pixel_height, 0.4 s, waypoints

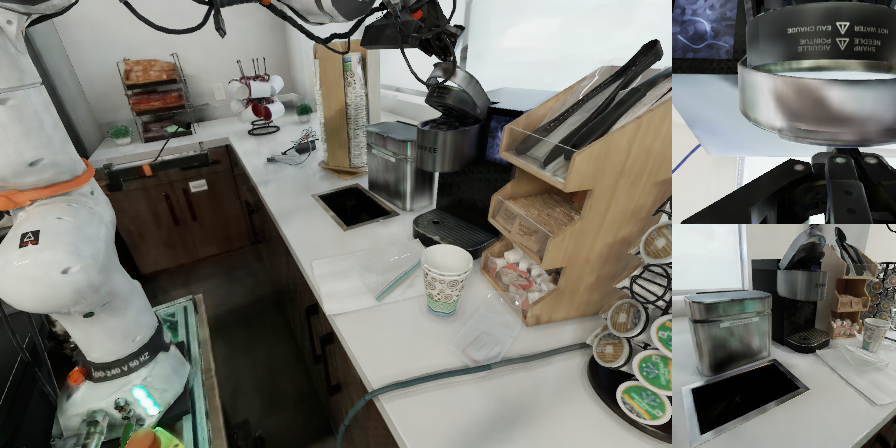R 231 73 748, 59 72 36, -52 0 86, 0. Camera 487, -4 50 87, 100 9 0

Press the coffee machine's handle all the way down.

R433092367500498499500
